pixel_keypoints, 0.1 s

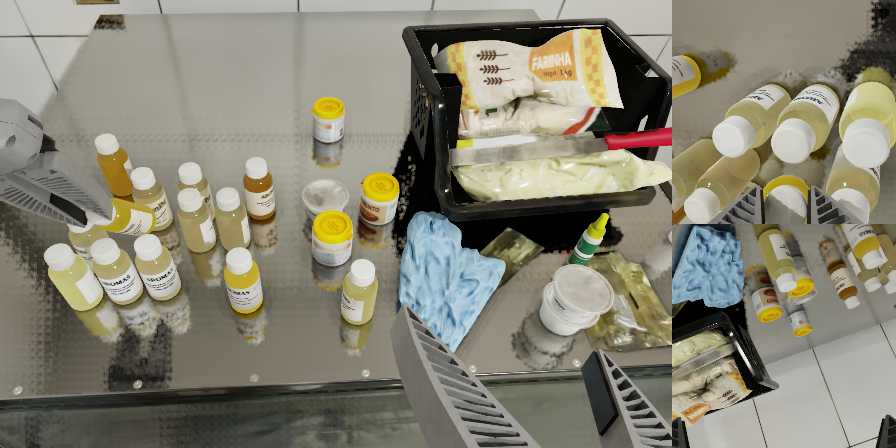R 99 73 275, -9 -44 89, -94 -25 -22, 119. L -285 -14 547, 27 39 88, -95 24 19, 27. Camera 547, 4 -66 -75

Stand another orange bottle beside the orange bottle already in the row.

L155380470239471474265459477
